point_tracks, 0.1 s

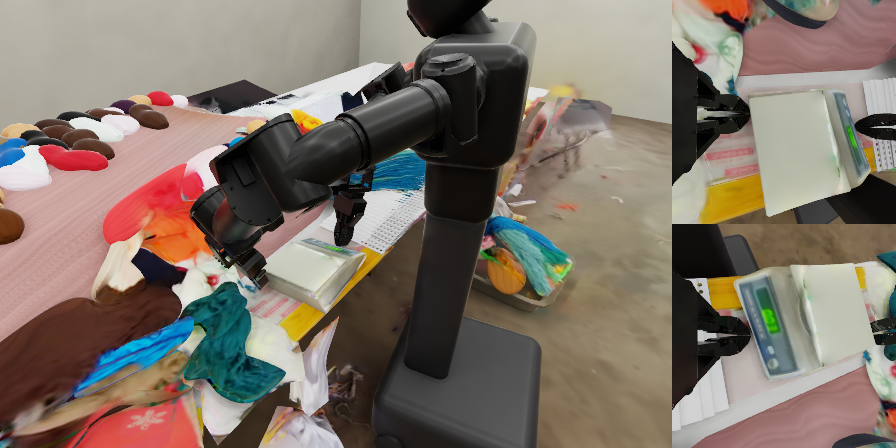R 16 54 1193, -19 93 30, -66 -35 66, 0. L -190 153 1040, 15 60 79, 73 47 -50, 0. Camera 736, 0 -83 -56
0: (349.7, 203.6, 1.157)
1: (343.7, 243.9, 1.186)
2: (339.1, 241.3, 1.200)
10: (246.1, 258.9, 0.946)
11: (264.0, 286.1, 1.035)
12: (258.9, 281.8, 1.045)

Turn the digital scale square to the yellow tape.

0: (351.9, 203.7, 1.152)
1: (345.4, 244.2, 1.180)
2: (340.9, 241.6, 1.193)
10: (248.9, 254.1, 0.957)
11: (266.7, 280.7, 1.047)
12: (261.8, 276.4, 1.057)
